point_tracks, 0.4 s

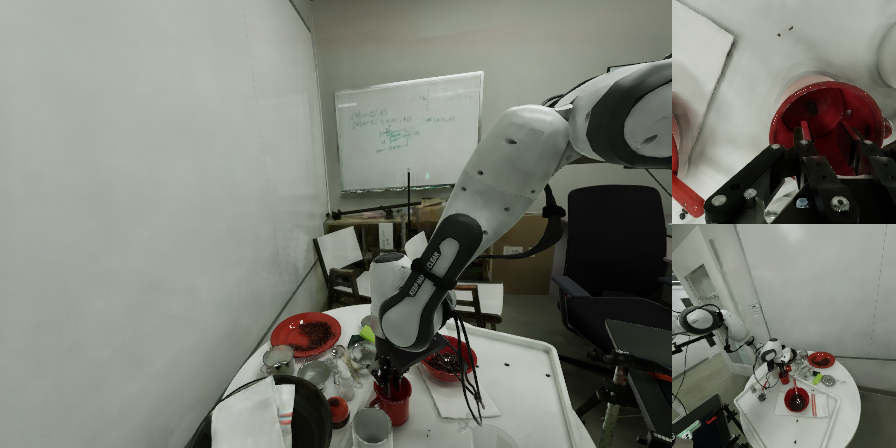R 137 402 655, 7 97 23, -87 17 -45, 24. Camera 632, -8 -97 -24
0: (390.8, 345.4, 0.628)
1: (398.7, 383.7, 0.665)
2: (384.6, 391.8, 0.645)

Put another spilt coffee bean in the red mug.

0: (414.2, 321.4, 0.634)
1: (421.0, 360.6, 0.672)
2: (408.3, 368.1, 0.651)
